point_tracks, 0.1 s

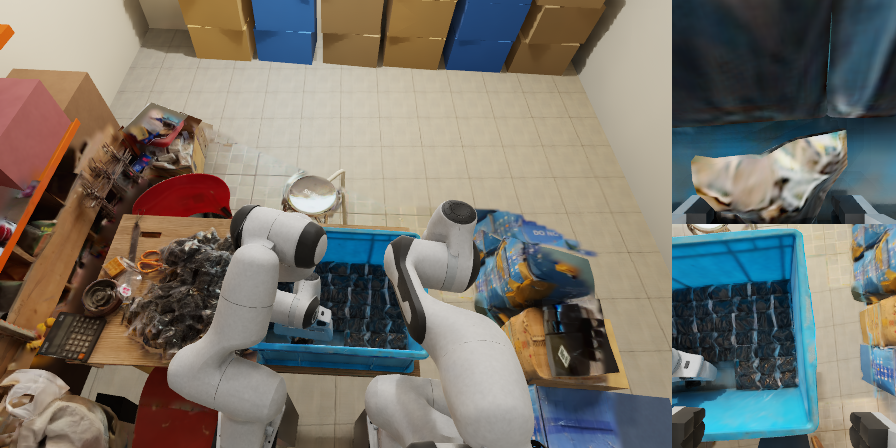R 229 125 994, -5 53 85, 99 16 -4, 78. L -117 410 1331, -11 88 46, 99 14 -3, 58. Camera 1382, 3 -53 -85
0: (436.7, 250.3, 0.893)
1: (405.4, 269.2, 0.997)
2: (443.1, 275.3, 0.992)
10: (304.8, 315.6, 1.276)
11: (313.5, 343.8, 1.330)
12: (291.3, 340.5, 1.333)

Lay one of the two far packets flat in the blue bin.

10: (304.9, 316.0, 1.280)
11: (312.5, 343.8, 1.335)
12: (292.2, 340.9, 1.336)
